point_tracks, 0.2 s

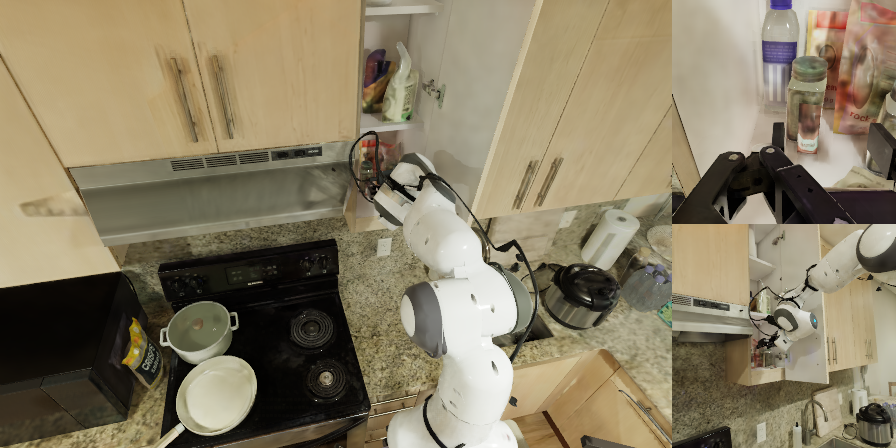R 150 -135 1220, -26 -40 88, 96 -17 21, 63. Camera 1463, 0 -76 -65
0: (395.4, 195.9, 1.115)
1: (369.2, 185.7, 1.211)
2: (392.3, 182.0, 1.229)

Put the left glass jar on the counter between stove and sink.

0: (390.3, 188.7, 1.157)
1: (364.9, 177.2, 1.248)
2: (387.1, 173.5, 1.267)
